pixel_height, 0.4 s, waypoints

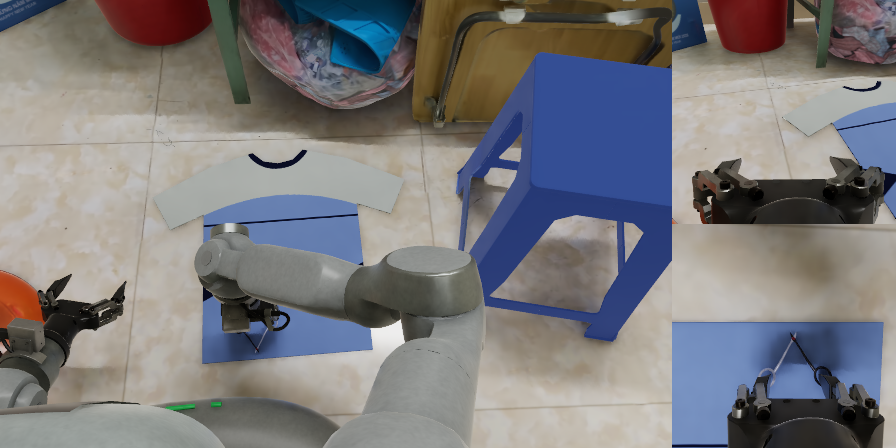R -154 1152 351, 1 100 0, -100 1 -9, 54. L -417 1029 395, 10 56 82, 99 2 -13, 97. Camera 1167, 0 90 44, 100 0 0

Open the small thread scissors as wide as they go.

R255324016500500500464
